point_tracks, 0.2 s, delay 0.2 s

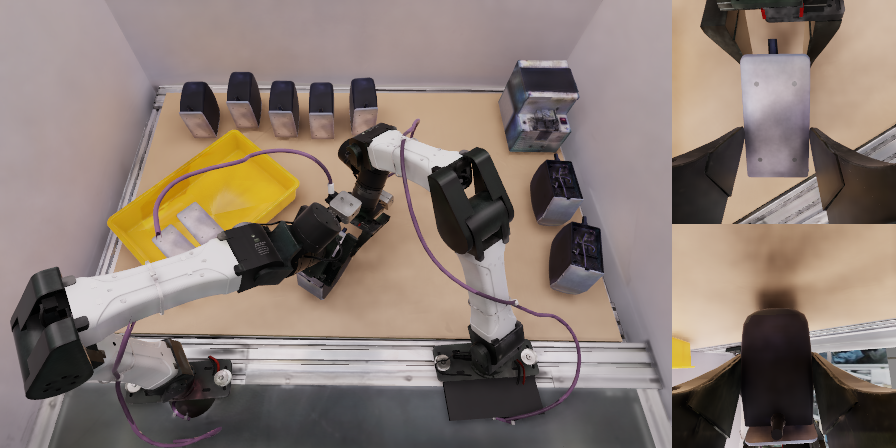R 14 42 861, -26 78 57, 82 49 -29, 61. L -26 60 770, 37 -11 92, 81 52 -26, 60. Camera 842, -1 -47 -88
0: (358.8, 198.4, 0.792)
1: (327.1, 234.0, 0.873)
2: (358.0, 253.0, 0.849)
10: (293.8, 268.2, 0.660)
11: (339.6, 266.2, 0.760)
12: (306.4, 243.9, 0.781)

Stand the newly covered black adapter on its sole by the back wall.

0: (358.7, 198.4, 0.792)
1: (331.0, 236.4, 0.869)
2: (353.9, 250.5, 0.852)
10: (287.1, 277.4, 0.672)
11: (326.3, 274.3, 0.777)
12: (301.8, 257.5, 0.792)
